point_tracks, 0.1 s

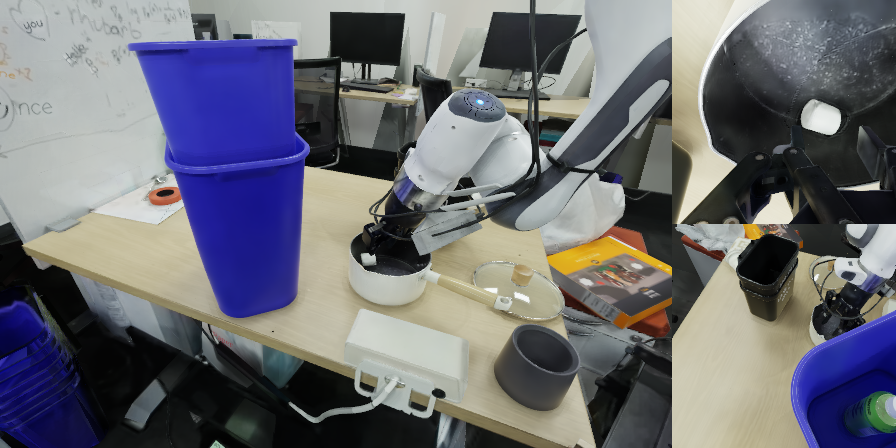R 92 46 675, -25 58 78, -84 27 -47, 45. Camera 465, 2 -85 -53
0: (404.2, 210.7, 0.582)
1: (392.1, 241.2, 0.690)
2: (367.8, 250.7, 0.659)

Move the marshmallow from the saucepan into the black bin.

0: (402.9, 212.8, 0.586)
1: (391.1, 242.8, 0.695)
2: (367.1, 252.4, 0.664)
